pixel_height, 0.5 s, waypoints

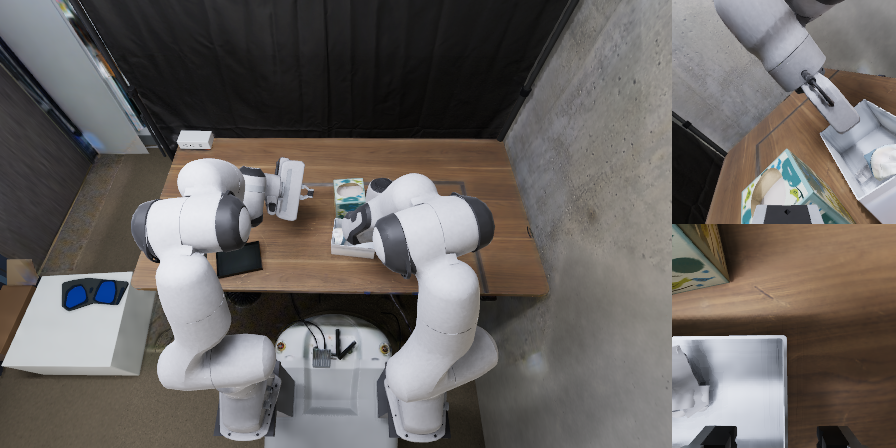R 120 1106 628, 0 100 -1, 99 0 -16, 40. L -106 981 719, 94 34 8, -18 66 -73, 0. Camera 1191, -1 86 52, 100 2 0

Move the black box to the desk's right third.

R376237069501498501460 L310193210500500500500
